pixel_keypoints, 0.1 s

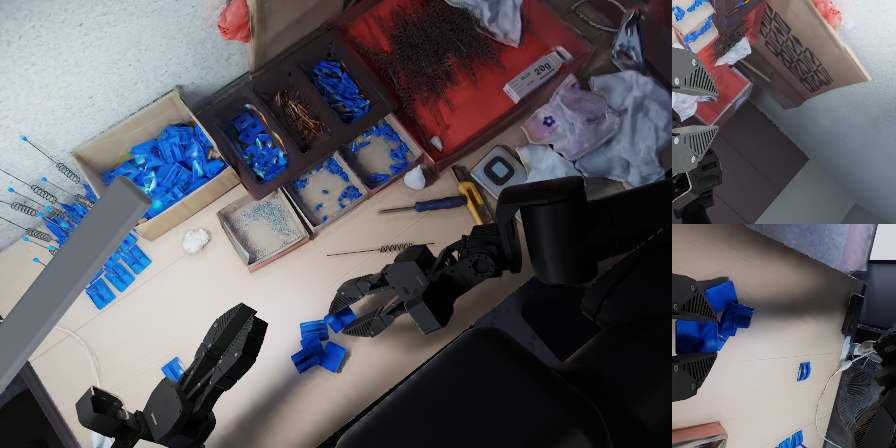R 13 143 861, -69 46 55, -59 -80 -8, 30. L -110 123 711, 60 -80 4, 51 34 -79, 30. Camera 943, 0 -23 -97

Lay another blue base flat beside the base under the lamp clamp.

R568582494516649490497621479 L369740512435649497420615502
